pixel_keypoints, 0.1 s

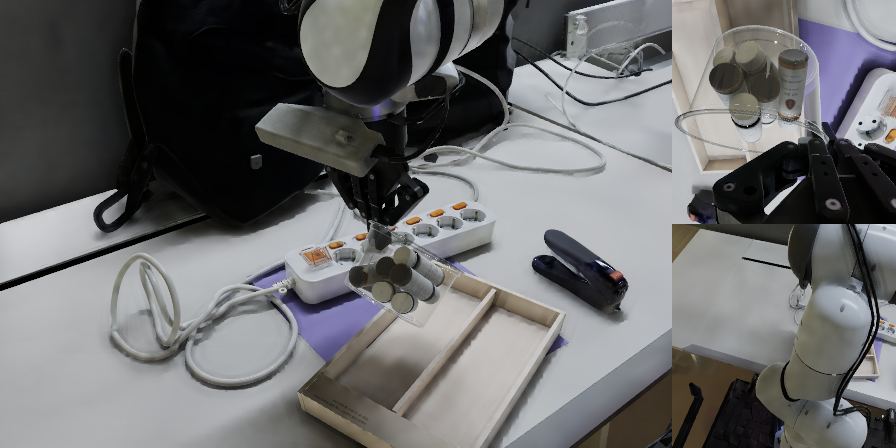R 50 13 737, 11 83 55, -72 -32 62, 6. Camera 544, 0 -84 -55

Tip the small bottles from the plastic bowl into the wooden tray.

R536378499552524501539515496
